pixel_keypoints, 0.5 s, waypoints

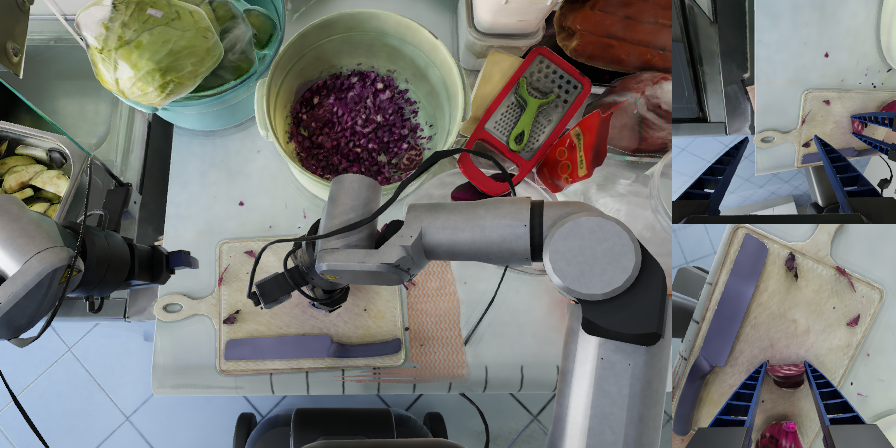R -46 105 873, -25 35 90, -45 -87 21, 53. L -271 77 812, 23 17 96, 97 -17 -20, 97. Camera 895, 0 -24 -97

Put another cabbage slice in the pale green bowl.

R486562479478616483463569480 L283564500365564499297582500
